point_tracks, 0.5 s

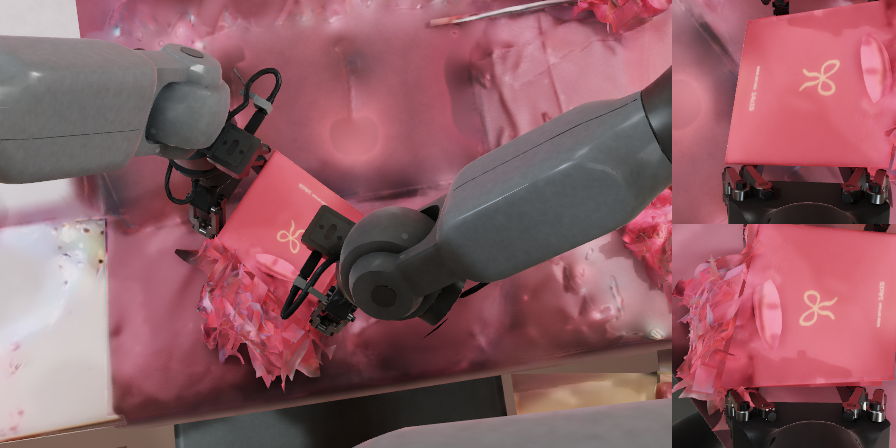R 3 74 1077, -17 14 98, 50 -84 21, 80. L -109 -21 1099, 17 32 93, -50 84 -20, 81. Camera 1076, 0 -24 -97
0: (358.0, 277.3, 0.960)
1: (317.4, 322.5, 1.067)
2: (359.8, 250.5, 1.088)
10: (217.6, 169.1, 0.987)
11: (224.4, 241.9, 1.088)
12: (268.1, 172.2, 1.109)

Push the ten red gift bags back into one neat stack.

0: (392.0, 257.4, 0.960)
1: (355.1, 312.5, 1.065)
2: (378.5, 232.2, 1.088)
10: (182.9, 184.8, 0.979)
11: (203.8, 257.2, 1.080)
12: (230.0, 179.2, 1.104)
